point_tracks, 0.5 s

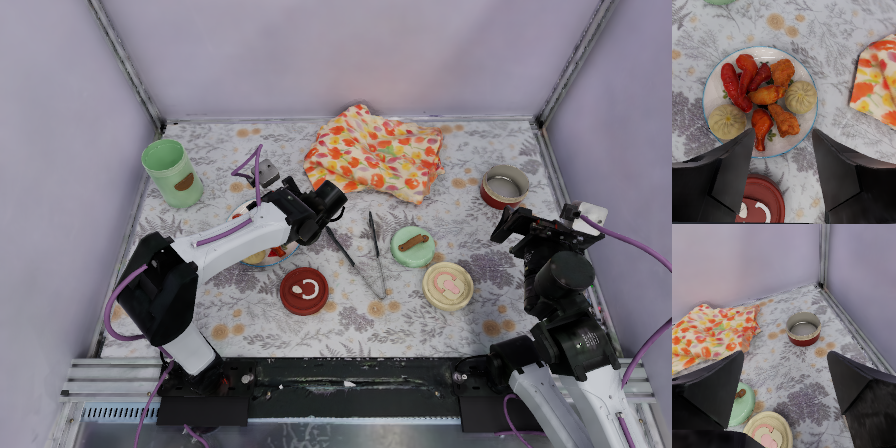R 354 -13 753, 25 -82 51, 96 28 -1, 87. L -128 -23 930, -48 -32 82, 77 -60 22, 58. Camera 937, -2 -52 -86
0: (532.3, 276.3, 0.691)
1: (504.1, 208.7, 0.753)
2: (561.6, 225.3, 0.752)
10: (300.4, 231.9, 0.832)
11: (292.4, 203.4, 0.939)
12: (264.1, 224.3, 0.922)

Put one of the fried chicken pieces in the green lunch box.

10: (320.7, 223.5, 0.875)
11: (298.9, 207.9, 0.983)
12: (278.8, 232.8, 0.952)
